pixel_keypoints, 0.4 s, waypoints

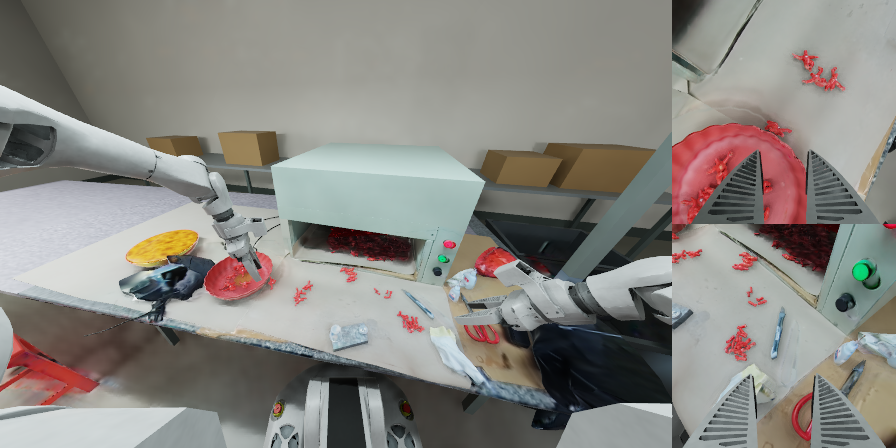R 382 257 548, -33 49 81, 81 -29 51, 72. L -288 176 693, 18 82 54, 31 47 -83, 56. Base. Camera 594, 0 -87 -50

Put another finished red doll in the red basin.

R675624500624643504636621496 L456543482469585510460572475 B500500500
